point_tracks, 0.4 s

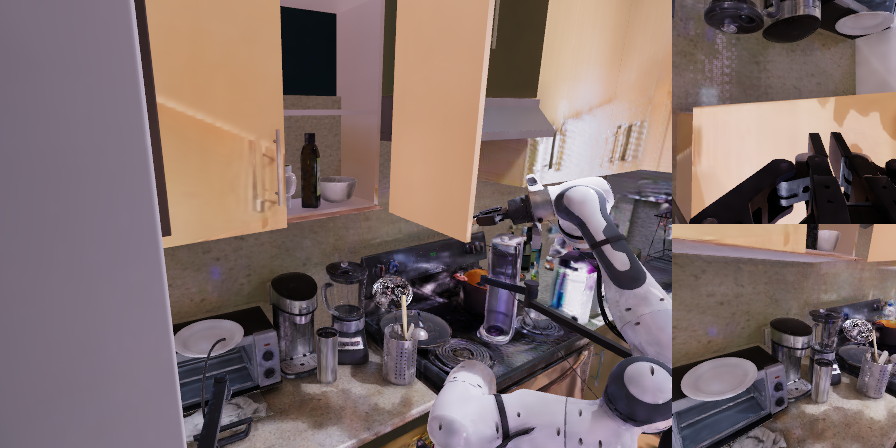R 379 -8 1144, -85 22 47, -43 23 -87, 11. Camera 926, 0 -96 -27
0: (512.4, 211.5, 1.088)
1: (468.8, 220.1, 1.158)
2: (467.3, 222.6, 1.131)

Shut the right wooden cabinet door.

0: (501.0, 212.5, 1.081)
1: (457.9, 221.7, 1.150)
2: (456.6, 223.3, 1.133)
